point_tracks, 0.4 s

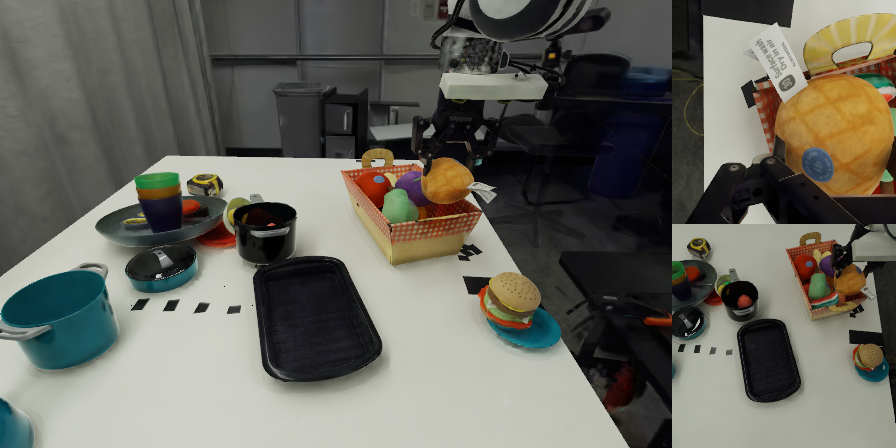R 194 -84 663, -3 88 47, -100 0 -7, 71. Camera 399, 0 -88 -48
0: (460.1, 104.7, 0.606)
1: (472.7, 175.8, 0.666)
2: (421.8, 175.4, 0.660)

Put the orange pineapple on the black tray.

0: (458.1, 100.9, 0.607)
1: (461.6, 171.5, 0.666)
2: (433.3, 172.1, 0.663)
